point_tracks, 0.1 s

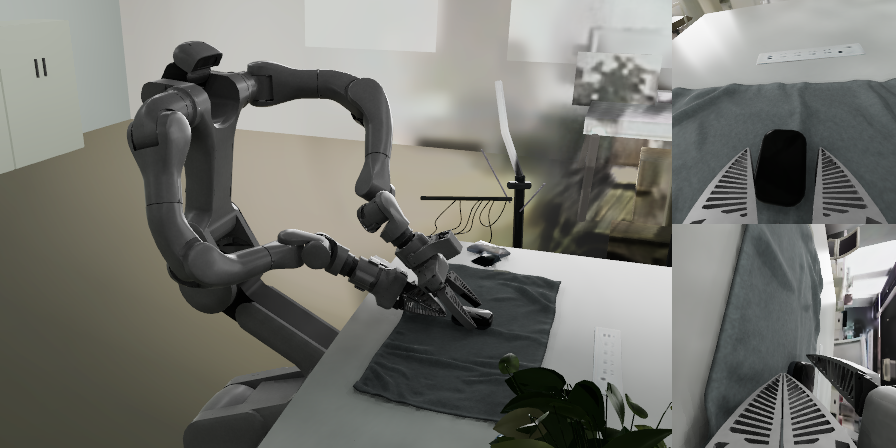R 256 213 1717, 89 45 5, 44 -83 -35, 0. L 325 212 1676, 67 73 15, -29 45 -85, 86. Base. Camera 811, 0 -94 -34
0: (397.3, 289.7, 1.710)
1: (439.0, 314.7, 1.720)
2: (443.1, 308.3, 1.713)
10: (439.8, 277.3, 1.658)
11: (469.6, 326.0, 1.632)
12: (475.4, 301.3, 1.721)
base: (0.000, 0.000, 0.000)

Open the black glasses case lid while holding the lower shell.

0: (397.4, 289.8, 1.710)
1: (439.1, 314.9, 1.720)
2: (443.1, 308.4, 1.713)
10: (440.3, 276.9, 1.658)
11: (470.3, 325.5, 1.632)
12: (475.9, 300.9, 1.721)
